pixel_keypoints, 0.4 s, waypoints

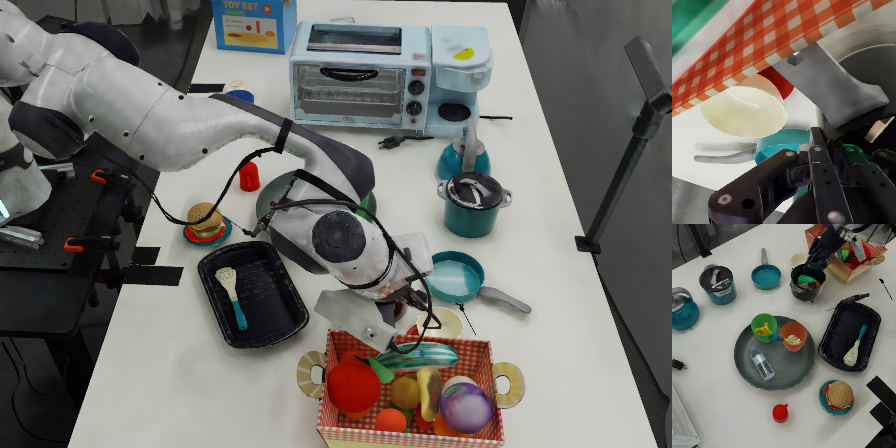R 117 124 1181, 34 32 89, -79 -42 45, 8. Camera 975, 1 -73 -68

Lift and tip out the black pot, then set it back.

R549537479573571482563564479
